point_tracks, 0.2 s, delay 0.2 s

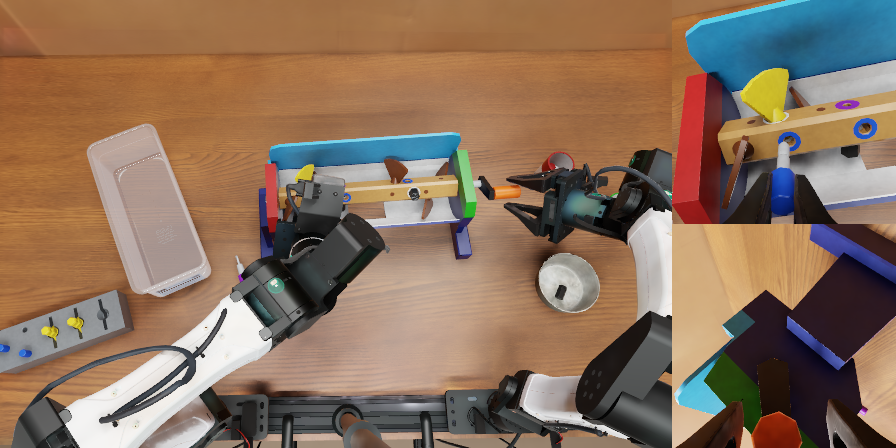R 290 -50 789, -69 -28 67, 6 90 43, 45. L -37 -13 729, -6 -51 86, 98 12 14, 11. Camera 917, 1 -33 -94
0: (591.7, 212.4, 0.709)
1: (516.6, 174.4, 0.775)
2: (512.7, 211.4, 0.803)
10: (312.6, 261.5, 0.626)
11: (321.4, 216.3, 0.731)
12: (300.8, 213.8, 0.727)

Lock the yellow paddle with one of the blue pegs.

0: (593.5, 210.5, 0.702)
1: (518.5, 171.7, 0.770)
2: (514.4, 209.3, 0.798)
10: (313.7, 259.0, 0.644)
11: (317.4, 216.7, 0.750)
12: (304.6, 214.8, 0.747)
